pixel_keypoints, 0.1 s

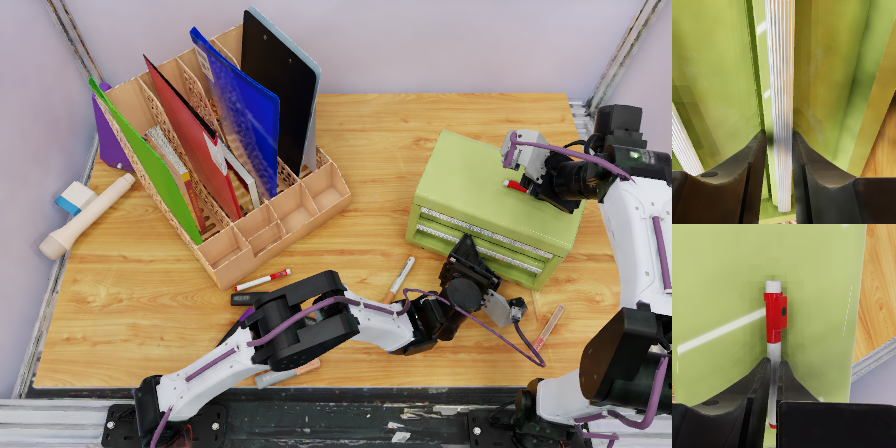R 342 -54 915, -37 -4 93, 39 -91 12, 9. L 250 40 1021, 56 -62 55, -7 63 77, 18. Camera 972, -1 -51 -86

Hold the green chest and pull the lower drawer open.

R757453502697466501701450501 L595626481623562476625553489
